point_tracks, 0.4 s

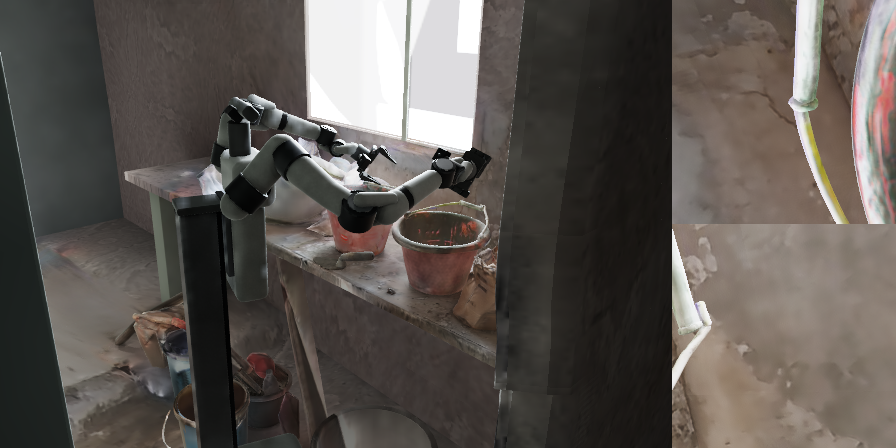R 411 -140 1757, 45 13 89, 51 -85 -13, 89. L 176 -182 2090, 82 57 8, -57 77 29, 89. Camera 827, 0 -94 -34
0: (463.9, 168.0, 1.651)
1: (464.3, 192.5, 1.764)
2: (484.2, 160.9, 1.750)
10: (358.3, 152.7, 2.080)
11: (376.8, 184.6, 2.105)
12: (395.1, 160.0, 2.074)

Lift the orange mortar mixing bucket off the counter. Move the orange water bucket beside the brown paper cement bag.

0: (454.2, 170.9, 1.708)
1: (457.3, 198.5, 1.812)
2: (473.6, 166.7, 1.811)
10: (358.3, 152.7, 2.080)
11: (376.9, 184.6, 2.105)
12: (395.2, 160.0, 2.074)
